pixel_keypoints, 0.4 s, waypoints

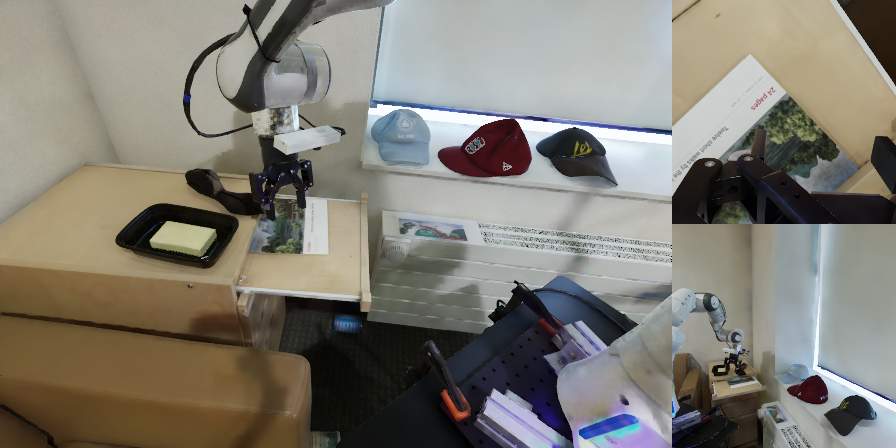R -106 -26 704, 6 91 41, -69 33 -64, 76. Camera 506, 7 -77 -64

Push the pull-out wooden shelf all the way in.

R536411541530492515496480516
